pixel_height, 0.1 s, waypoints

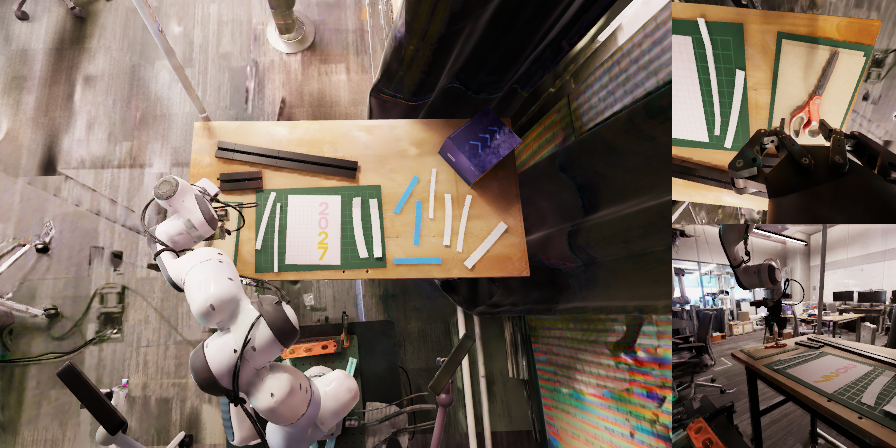R -403 1233 308, 1 100 -1, -100 1 -9, 56. Camera 1308, 0 97 24, 100 0 0

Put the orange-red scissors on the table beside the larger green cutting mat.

R206228079500518501499
